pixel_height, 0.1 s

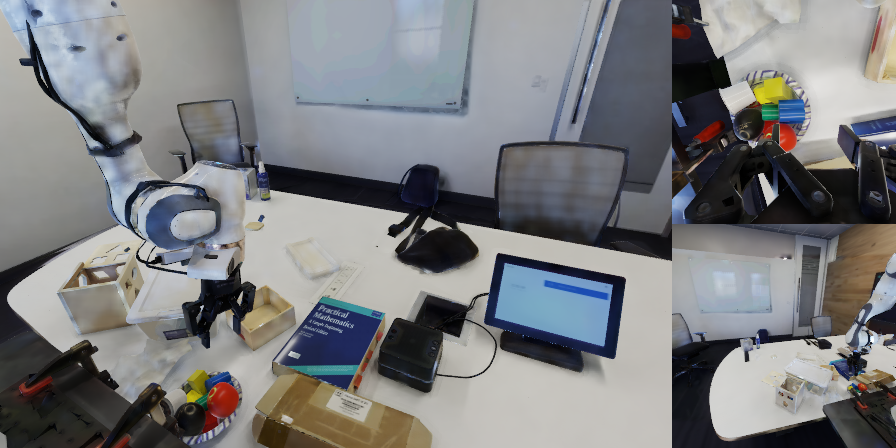R -243 501 491, -13 98 -15, 67 20 72, 63. Camera 647, -1 46 89, 100 3 0

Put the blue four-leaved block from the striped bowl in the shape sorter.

R216339153501503501501
